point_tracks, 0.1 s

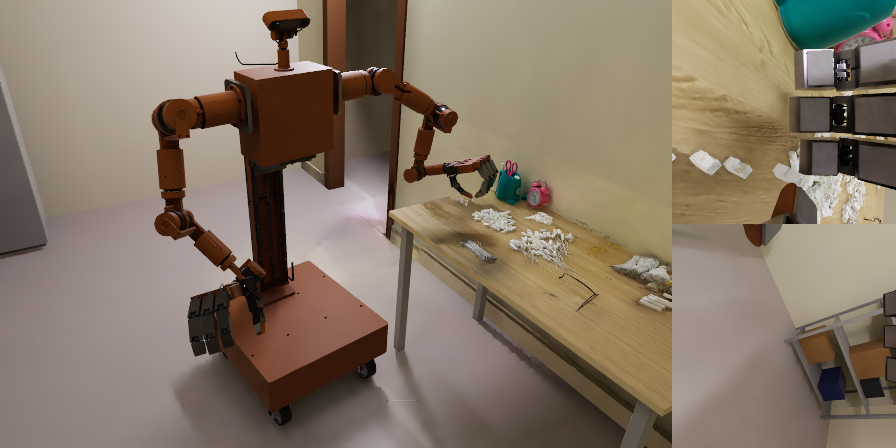R -256 313 1470, 46 89 4, 70 -39 59, 114, tips -129 -30 147, -226 -162 111, -205 -196 107, -176 -221 95. L 585 -115 2186, 11 97 21, 99 -12 7, 13, tips -136 68 120, -117 89 117, -85 106 115, -62 131 103. Base. Camera 987, 0 -88 -47
0: (225.2, 297.5, 1.465)
1: (225.5, 347.8, 1.430)
2: (263.9, 323.1, 1.509)
3: (-0.129, -0.030, 0.147)
4: (-0.226, -0.162, 0.111)
5: (-0.205, -0.196, 0.107)
6: (-0.176, -0.221, 0.095)
10: (474.3, 168.0, 2.161)
11: (479.6, 196.1, 2.187)
12: (471.9, 197.0, 2.185)
13: (-0.136, 0.068, 0.120)
14: (-0.117, 0.089, 0.117)
15: (-0.085, 0.106, 0.115)
16: (-0.062, 0.131, 0.103)
base: (0.000, 0.000, 0.000)

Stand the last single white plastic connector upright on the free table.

0: (225.1, 297.5, 1.465)
1: (225.4, 347.8, 1.430)
2: (263.8, 323.1, 1.509)
4: (-0.225, -0.162, 0.112)
10: (474.0, 170.6, 2.166)
11: (479.2, 198.6, 2.192)
12: (471.8, 199.5, 2.190)
13: (-0.135, 0.067, 0.121)
14: (-0.116, 0.088, 0.117)
15: (-0.085, 0.106, 0.114)
16: (-0.062, 0.130, 0.103)
